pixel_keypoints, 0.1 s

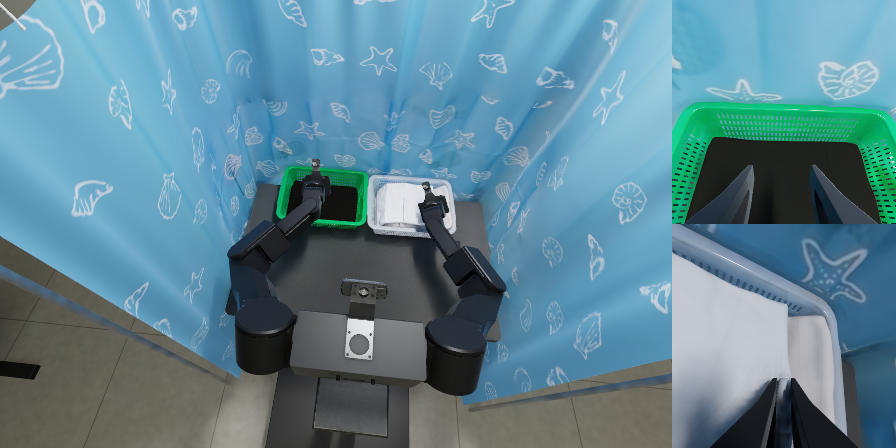R 388 -90 1374, 28 -35 90, 89 -26 -38, 10. L -65 -172 1329, 8 -45 89, 100 5 -6, 40. Camera 1257, 2 -51 -86

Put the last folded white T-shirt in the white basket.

R596477490591467494602463490 L479450500489433500476432500
